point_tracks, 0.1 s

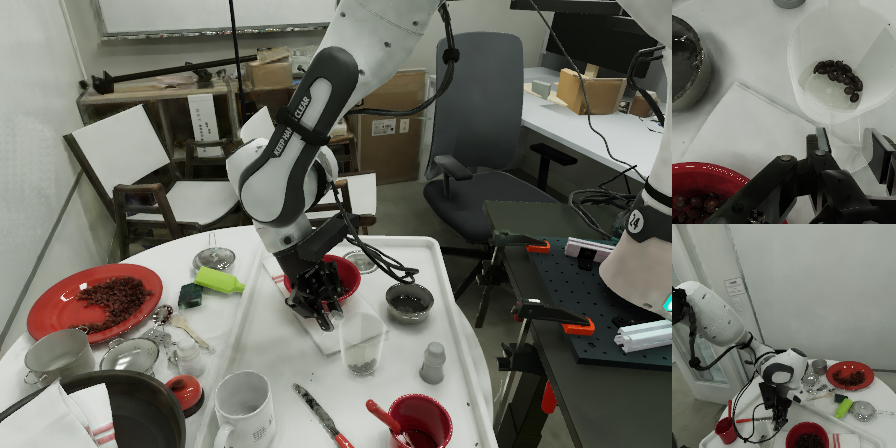R -8 174 780, 43 88 22, -53 44 -73, 27. Camera 638, 0 -85 -52
0: (302.3, 263.3, 0.754)
1: (338.4, 311.9, 0.797)
2: (324.7, 327.6, 0.763)

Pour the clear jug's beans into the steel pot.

0: (301.8, 249.0, 0.739)
1: (334.9, 303.5, 0.773)
2: (328.9, 310.1, 0.759)
